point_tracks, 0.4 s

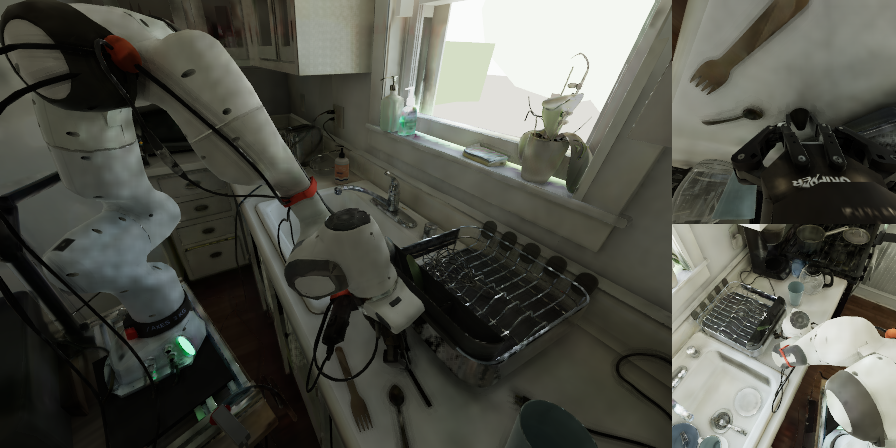R 141 274 564, 37 83 43, 24 -53 81, 33. Camera 553, 0 -84 -54
0: (387.4, 316.3, 0.513)
1: (403.4, 367.8, 0.543)
2: (404.4, 344.1, 0.586)

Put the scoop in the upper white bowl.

0: (384.6, 311.2, 0.508)
1: (400.3, 355.8, 0.552)
2: (400.9, 346.9, 0.568)
